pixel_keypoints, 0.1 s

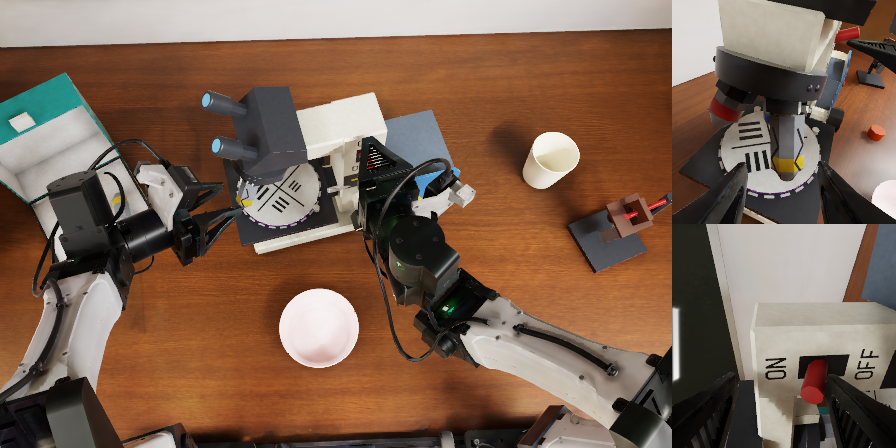R 44 -84 725, -28 -85 45, 2 46 89, 58. L -154 -31 767, 79 -39 48, 59 70 -41, 46. Camera 888, 1 -37 -93

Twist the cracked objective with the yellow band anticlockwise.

R564521498536374493533427499 L318514509412489508387438511
